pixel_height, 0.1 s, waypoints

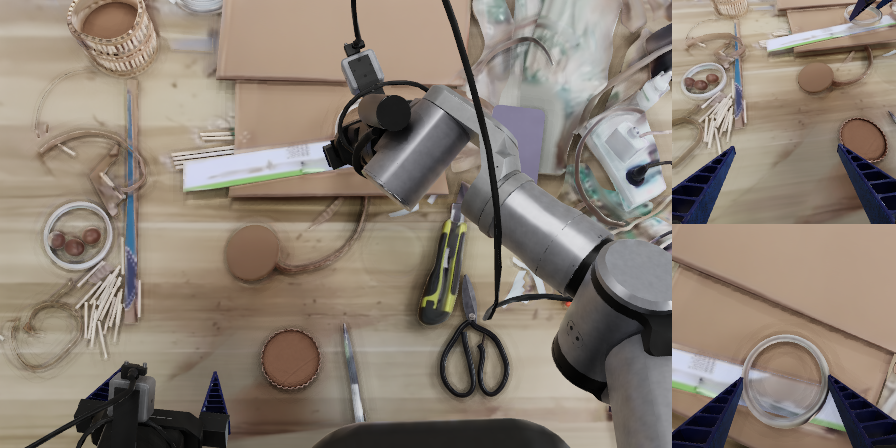R 45 1085 423, -20 87 46, 92 0 40, 86. L -195 1032 96, 10 60 79, 99 -2 -10, 103. Camera 1136, 0 97 26, 100 0 0

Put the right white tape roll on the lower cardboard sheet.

R367130048500499501460
